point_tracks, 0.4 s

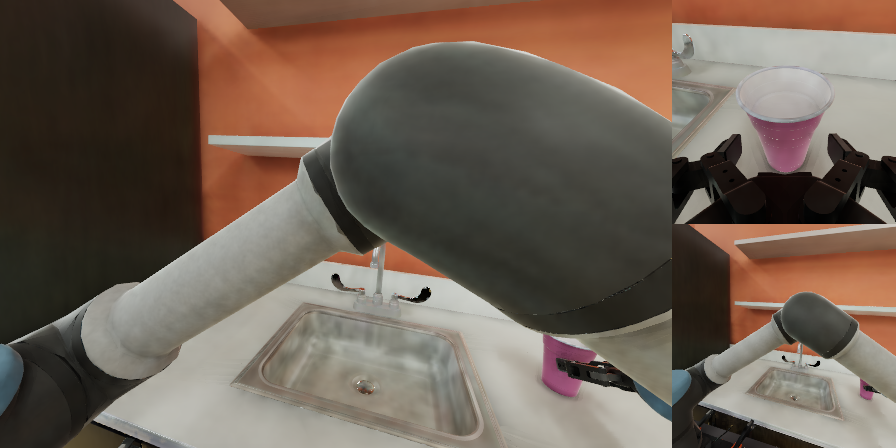R 473 270 477, -3 32 95, 100 7 0, 85. Camera 508, 6 -98 -16
0: (665.1, 384.5, 0.364)
1: (557.7, 364.4, 0.477)
2: (612.4, 368.0, 0.478)

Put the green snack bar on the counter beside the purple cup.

0: (682.3, 380.1, 0.347)
1: (566.9, 360.8, 0.460)
2: (623.7, 364.2, 0.461)
